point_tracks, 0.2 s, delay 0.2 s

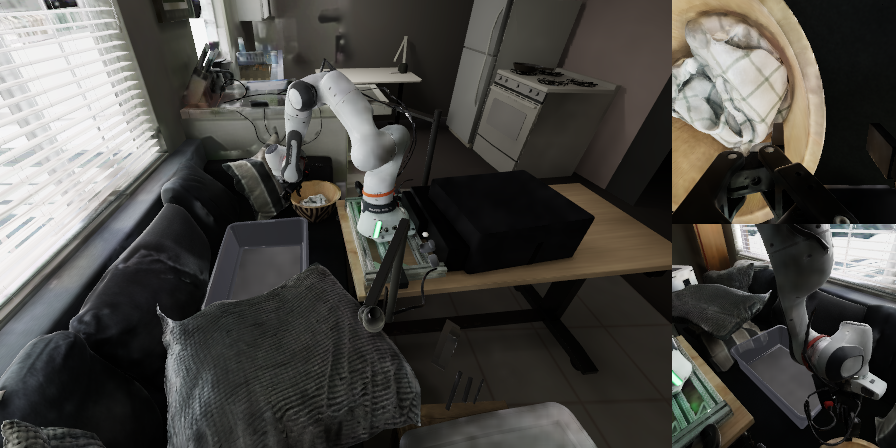R -219 -131 1683, 21 61 76, -59 70 -40, 63. Camera 1078, 0 -81 -59
0: (287.9, 183.6, 1.591)
1: (300.2, 194.4, 1.699)
2: (290.1, 204.8, 1.666)

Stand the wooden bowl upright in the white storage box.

0: (290.2, 190.0, 1.630)
1: (301.6, 200.6, 1.737)
2: (292.6, 210.0, 1.706)
